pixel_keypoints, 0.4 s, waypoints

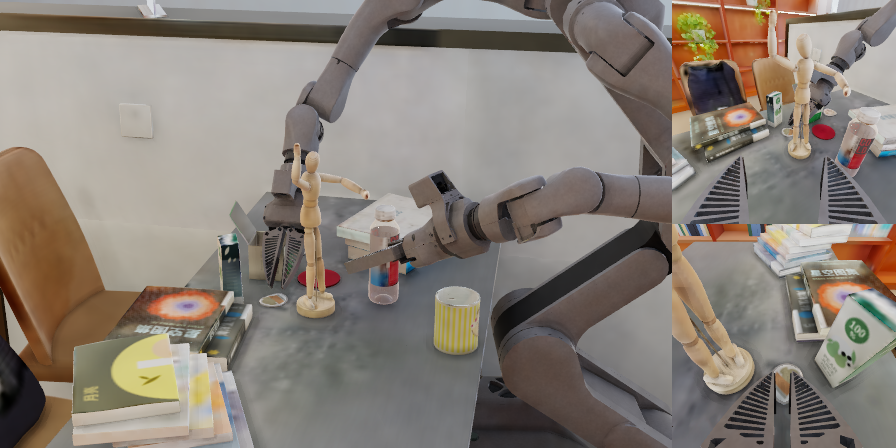R -113 110 1865, -14 93 -34, -98 -8 20, 19. L 63 55 1612, -63 24 74, 68 -28 68, 99. Camera 845, 0 -93 -38

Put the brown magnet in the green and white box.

R450496499451583498429579499 L587525500561532501513566499
